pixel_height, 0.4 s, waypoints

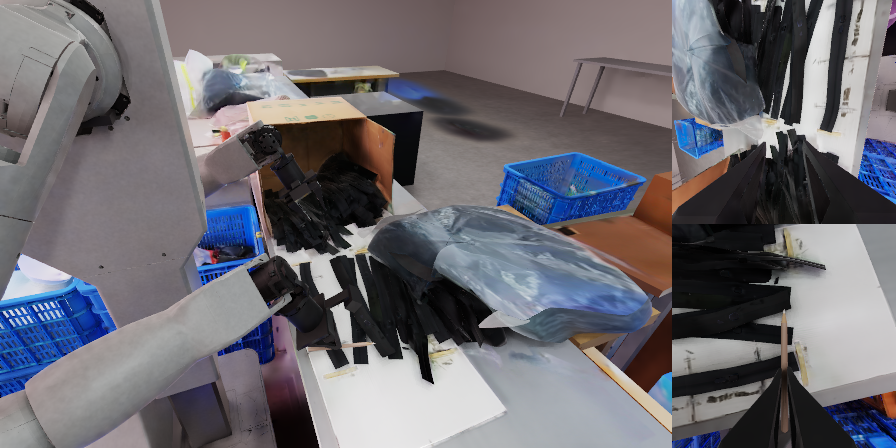R -1 573 447, 52 85 6, 12 -1 -99, 7. L -51 442 742, 51 86 -10, -84 46 -29, 43. Camera 628, 0 54 84, 100 0 0

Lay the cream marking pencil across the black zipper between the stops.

R318306056500481500493 L316212186500500500499
